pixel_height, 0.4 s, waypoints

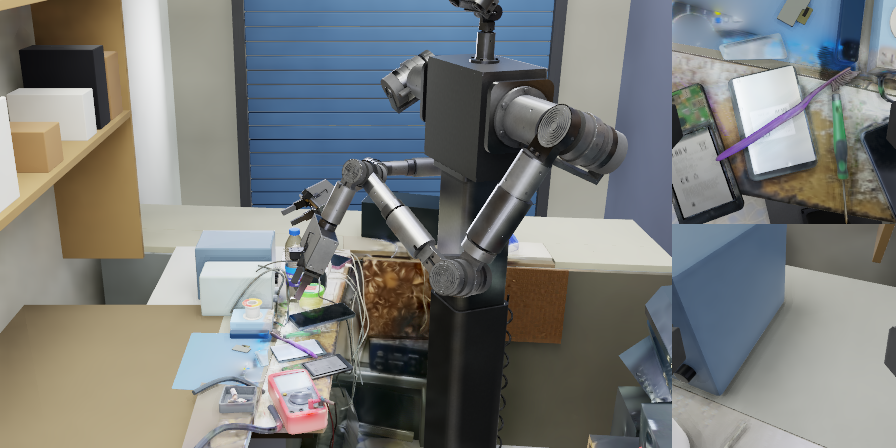R -133 774 2180, -87 37 -32, -36 -2 93, 80. L -89 762 1667, -43 90 -6, -13 0 99, 80. Camera 927, 0 34 94, 100 0 0

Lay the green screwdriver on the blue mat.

R290216155500500500500 L317317048500492498500
